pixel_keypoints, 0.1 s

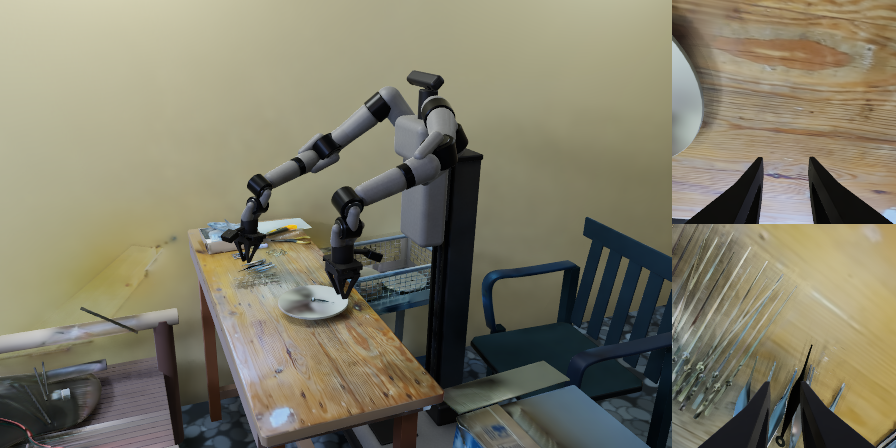R -295 115 1988, -10 97 21, -83 -20 53, 19. L 16 177 1553, 0 95 32, 46 29 -84, 28. Camera 839, 0 -94 -34

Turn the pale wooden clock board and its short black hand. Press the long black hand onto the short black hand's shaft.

R413501501415557499404551502 L511540490516612489505600493
